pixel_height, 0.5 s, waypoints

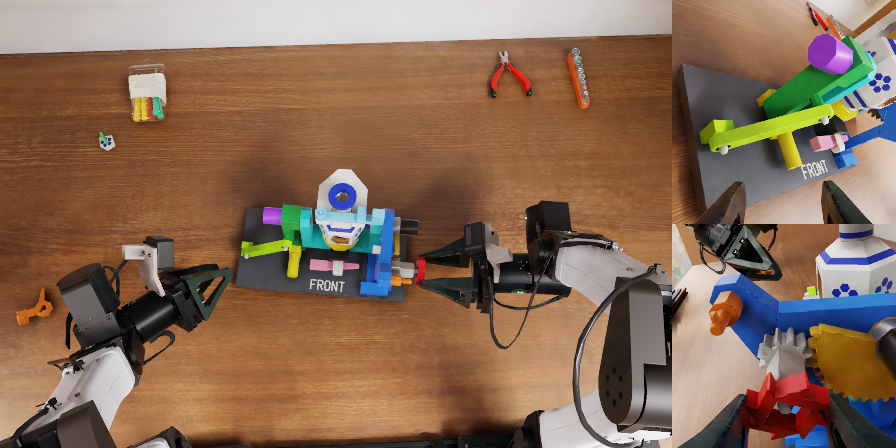R 138 780 231, -98 17 7, 9 13 99, 38. L -169 804 234, 72 33 62, 63 -68 -37, 38. Camera 906, 1 93 36, 100 -1 0

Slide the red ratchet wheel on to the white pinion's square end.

R425272126494501500487 L218274101500500500501
